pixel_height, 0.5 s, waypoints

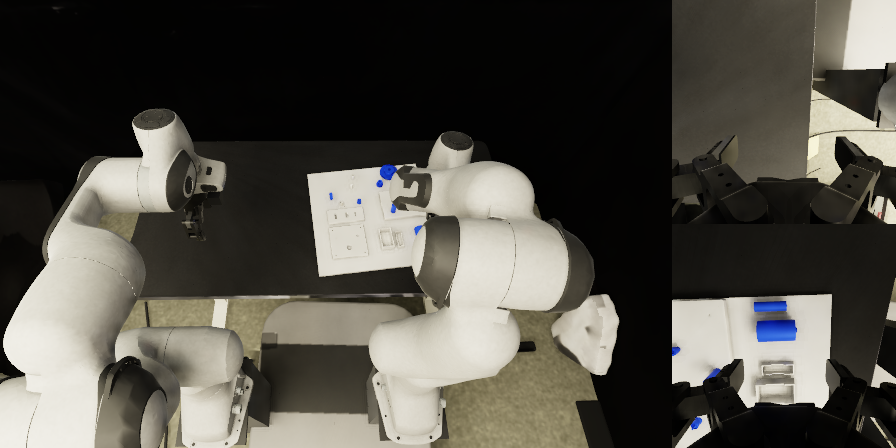R 265 992 596, 0 100 -1, 9 -1 -100, 73. L -311 843 497, 0 100 -4, 3 -4 -100, 85. Camera 1140, 1 86 50, 100 -1 0

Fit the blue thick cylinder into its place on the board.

R425226077501497500501
